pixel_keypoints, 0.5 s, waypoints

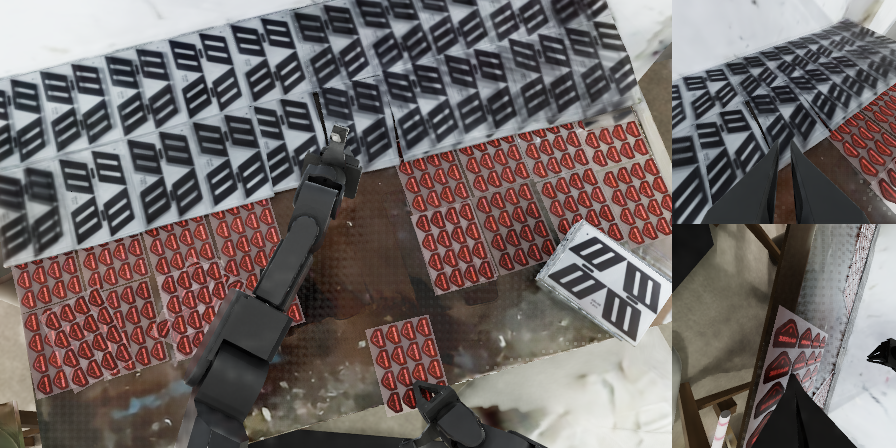R 151 296 1332, -49 -41 77, -41 -67 -62, 0. L 13 -135 1348, 26 -58 77, 95 30 -9, 13. Camera 1373, 0 -28 -96

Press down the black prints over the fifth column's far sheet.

R628805478588744480581730470 L484451487516403487489390488
